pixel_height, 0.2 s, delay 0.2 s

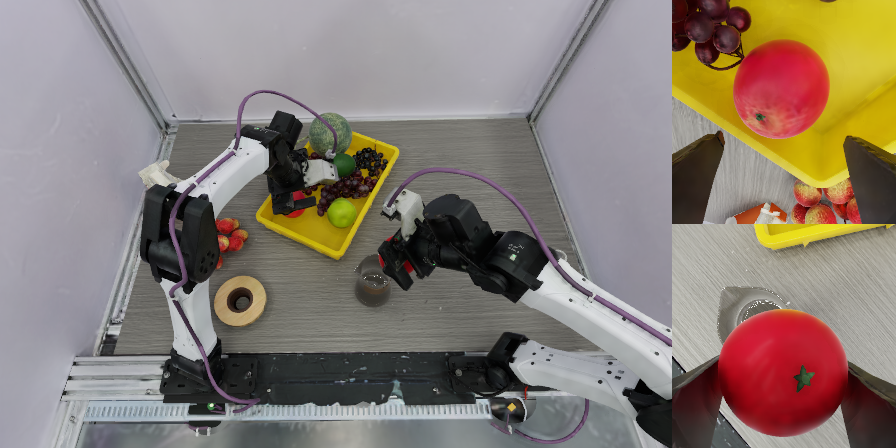R 107 655 306, -56 68 47, 64 -1 77, 76. L -142 754 522, 21 95 22, 17 19 -97, 84. Camera 853, -2 87 50, 100 3 0

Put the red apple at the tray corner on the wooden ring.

R399255198500500500460 L293201049501500499501
